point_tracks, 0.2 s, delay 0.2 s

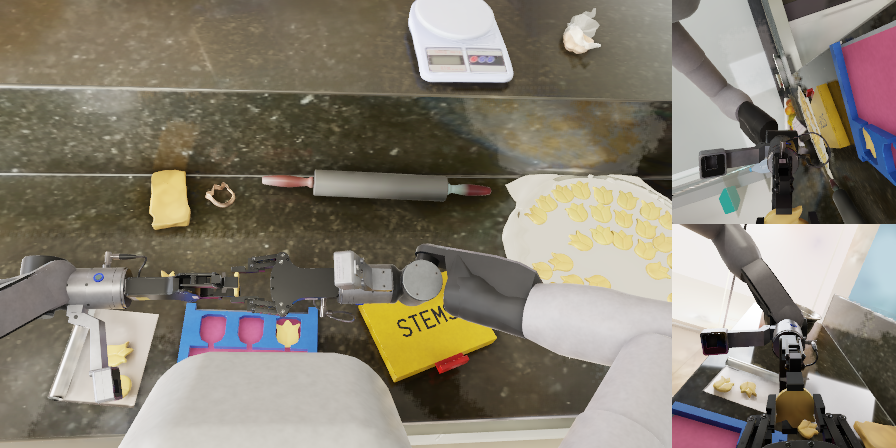R -134 87 783, -99 0 -10, -3 -96 29, 34. L -152 90 782, 99 0 11, -10 30 95, 43. Camera 846, 9 -56 -82
0: (325.6, 283.9, 0.795)
1: (241.2, 303.9, 0.775)
2: (241.9, 266.2, 0.791)
10: (141.9, 288.9, 0.769)
11: (230.8, 291.5, 0.812)
12: (227.2, 283.1, 0.753)

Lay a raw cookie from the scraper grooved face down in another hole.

0: (325.6, 284.4, 0.795)
1: (241.2, 304.3, 0.775)
2: (241.8, 267.4, 0.790)
10: (141.8, 289.0, 0.769)
11: (231.0, 292.4, 0.820)
12: (226.7, 282.0, 0.746)
